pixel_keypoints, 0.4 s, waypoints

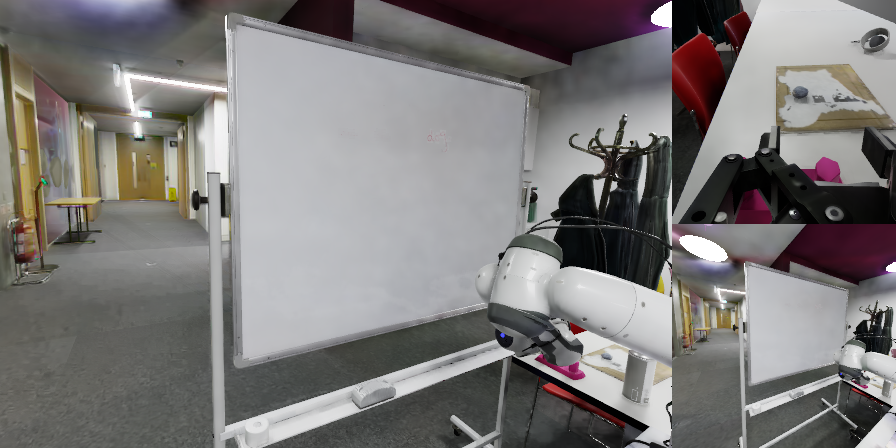R 794 408 1172, 87 23 45, 42 17 -89, 70. Camera 652, 4 -99 -14

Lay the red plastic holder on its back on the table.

R710655479716653483747672473
